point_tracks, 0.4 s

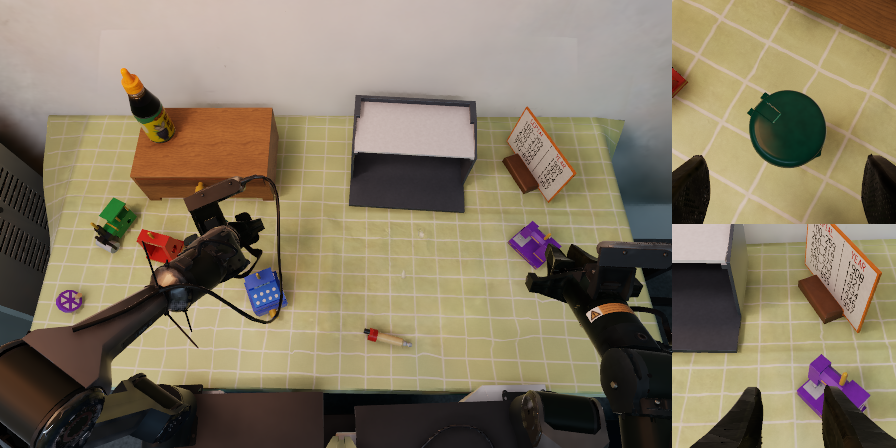R 331 43 653, 4 -52 86, 100 5 -2, 26. L -204 22 808, -22 -7 97, 90 -41 17, 64. Camera 861, -1 -40 -91
0: (600.9, 309.5, 0.551)
1: (547.0, 252.8, 0.654)
2: (578.7, 254.3, 0.653)
10: (221.1, 244.0, 0.691)
11: (244.5, 226.7, 0.815)
12: (200.8, 245.9, 0.800)

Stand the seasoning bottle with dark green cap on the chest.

0: (600.9, 309.5, 0.550)
1: (547.2, 252.8, 0.654)
2: (578.6, 254.3, 0.653)
10: (222.2, 242.8, 0.703)
11: (245.9, 225.5, 0.827)
12: (202.6, 244.3, 0.813)
